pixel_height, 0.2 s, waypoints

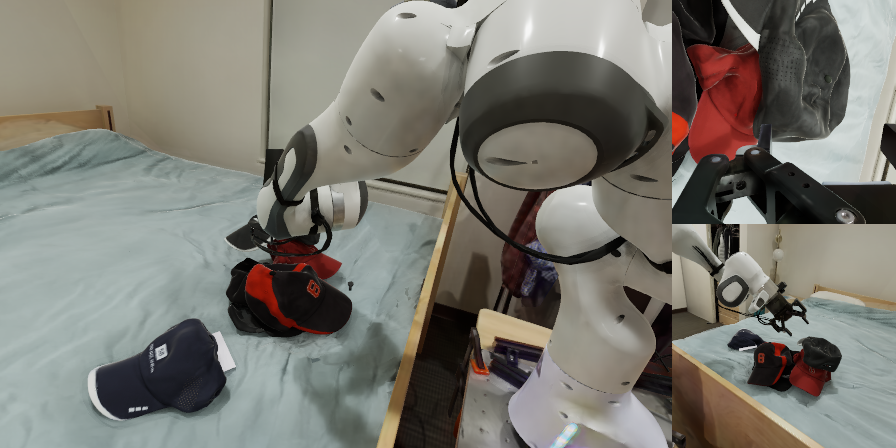R -54 332 827, -18 66 73, -5 -74 67, 80. Camera 565, 4 41 91, 100 -9 0

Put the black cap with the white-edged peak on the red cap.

R302206238499500501499
